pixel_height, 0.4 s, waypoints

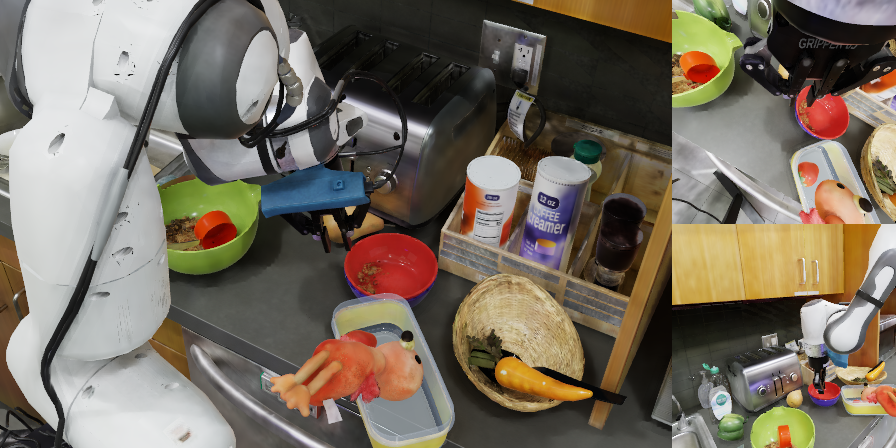R 1 875 916, 21 98 -1, 98 -22 -5, 25. Camera 978, 0 68 74, 100 0 0

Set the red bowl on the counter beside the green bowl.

R340241100500497501501
